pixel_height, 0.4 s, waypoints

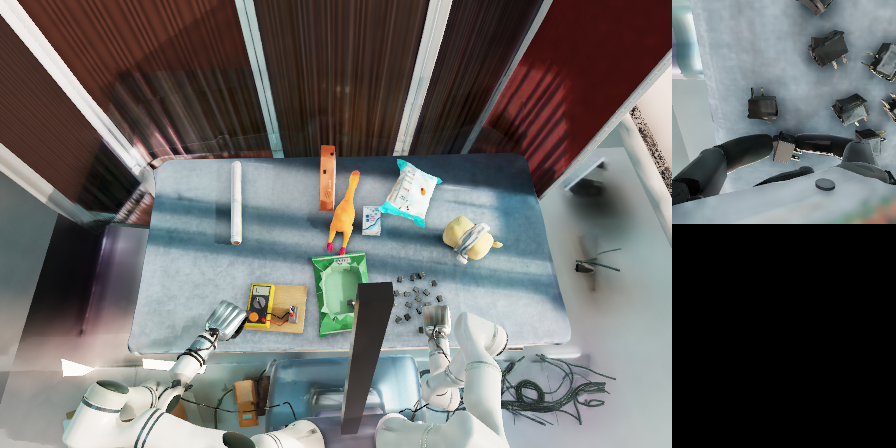R 289 1293 291, 3 100 0, -1 0 100, 15, tips 5 98 109, -8 115 140, -16 79 91, -33 80 78, -49 78 65. L -289 1188 264, 28 96 -1, 34 -9 94, 0, tips -14 100 104, 5 106 143, 11 79 90, 26 80 78, 42 87 67. Camera 1303, -1 89 45, 100 1 0

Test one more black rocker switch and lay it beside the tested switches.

R430325017500500500518t499498504i500505502 L243326115500500500540t503494517i499514506l500500500
